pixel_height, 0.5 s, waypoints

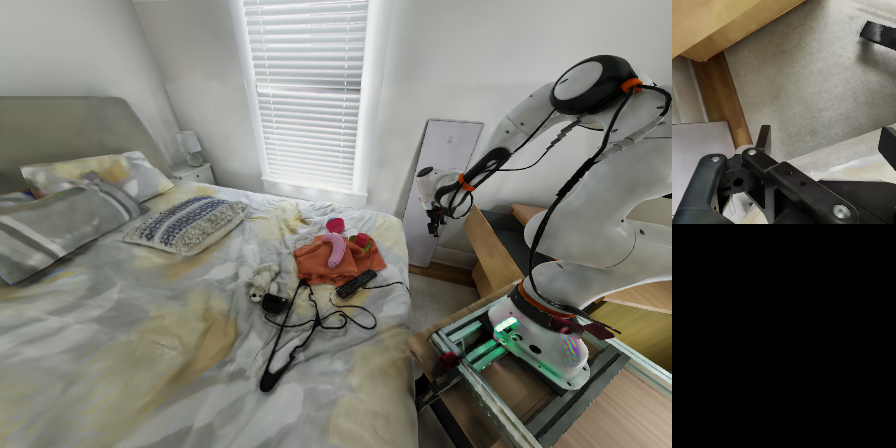R 539 563 797, 48 88 1, -58 33 -74, 89. Camera 693, 2 56 83, 100 -3 0

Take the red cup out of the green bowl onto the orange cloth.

R399231130481437476499
